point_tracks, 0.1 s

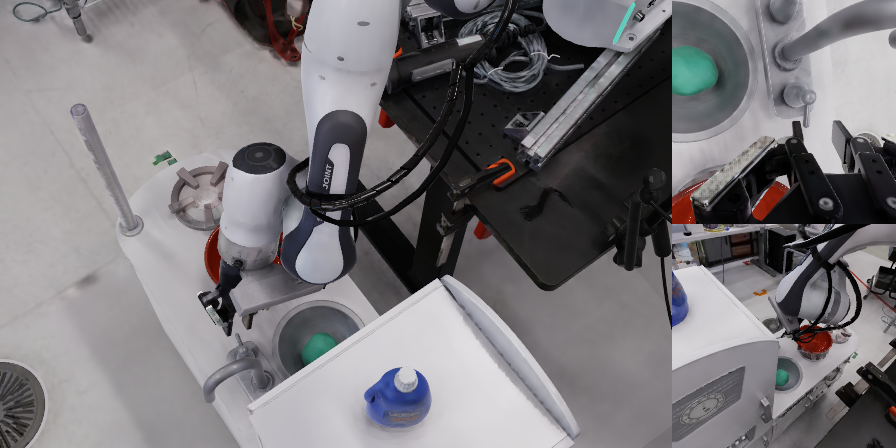R -157 160 1366, -16 73 66, -84 25 -48, 31. Camera 1381, 0 -46 -89
0: (243.9, 272.4, 1.286)
1: (251.6, 319.6, 1.378)
2: (223.0, 329.5, 1.354)

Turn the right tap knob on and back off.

0: (242.1, 284.1, 1.304)
1: (249.7, 329.9, 1.396)
2: (221.5, 340.0, 1.371)
